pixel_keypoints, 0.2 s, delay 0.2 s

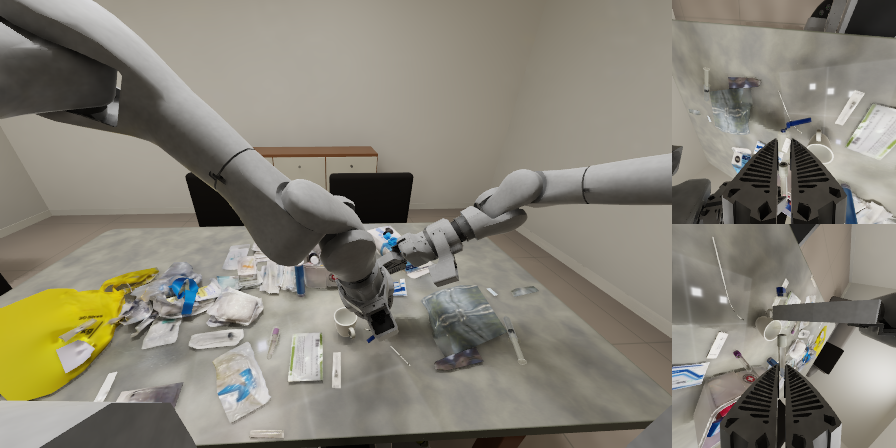R 78 134 637, -81 48 34, -54 -41 -73, 10. L 97 206 574, 27 57 78, -91 42 0, 22. Base. Camera 574, 0 -89 -46

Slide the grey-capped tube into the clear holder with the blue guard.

R572547500531578495528575506 L534604501536635501548626501 B500500500
